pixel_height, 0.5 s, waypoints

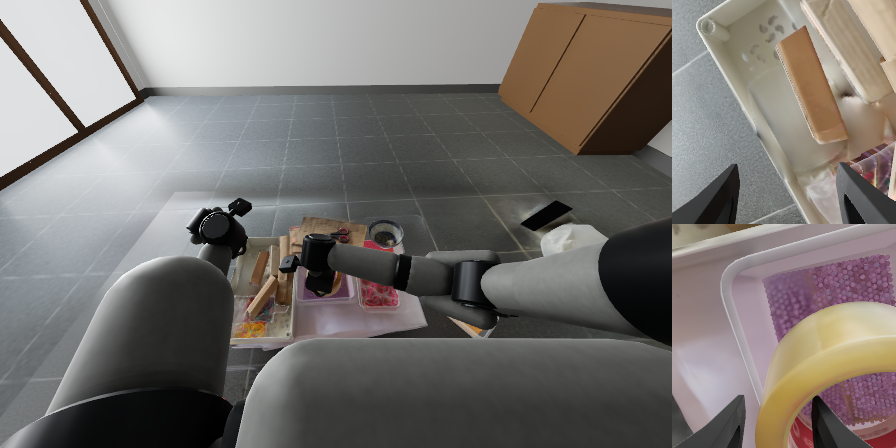R -50 608 332, -8 100 -2, 17 4 99, 35. L -286 511 407, 3 93 36, 89 14 -43, 49. Base. Camera 894, -1 72 69, 100 1 0

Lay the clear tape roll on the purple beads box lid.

R320283314503500503502 L235247383500500500501 B500500500
